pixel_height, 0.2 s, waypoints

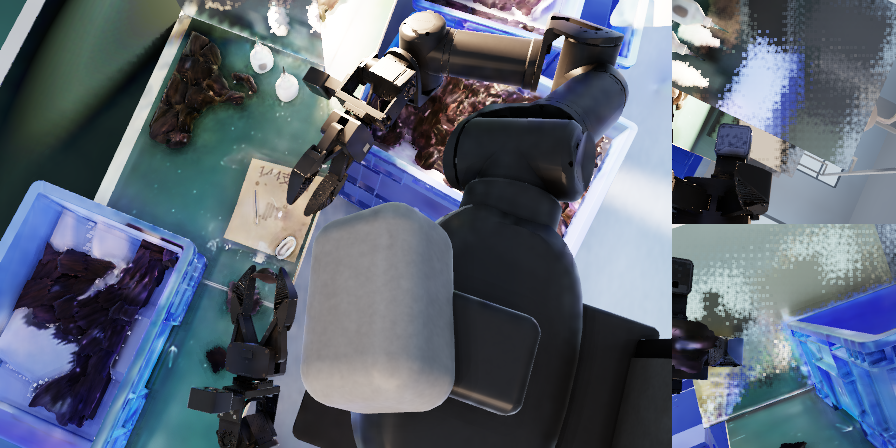R -59 863 224, -57 16 -81, 34 94 -6, 62. L -111 884 122, 10 -9 99, 90 -43 -13, 50. Camera 1084, 0 98 22, 100 0 0

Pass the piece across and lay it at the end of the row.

R303200223508501500501 L262288191491494501494
